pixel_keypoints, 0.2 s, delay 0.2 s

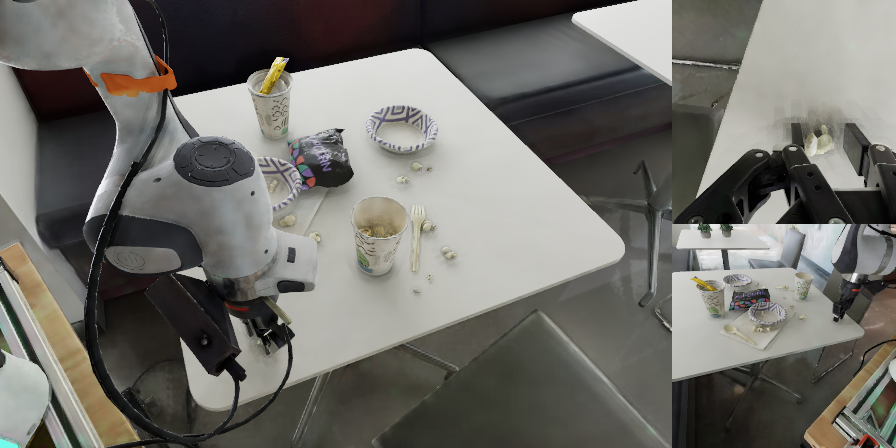R -108 165 678, 0 66 75, -69 -55 48, 36. Camera 637, 0 -66 -75

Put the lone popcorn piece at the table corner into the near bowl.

R421600505439680510422653499
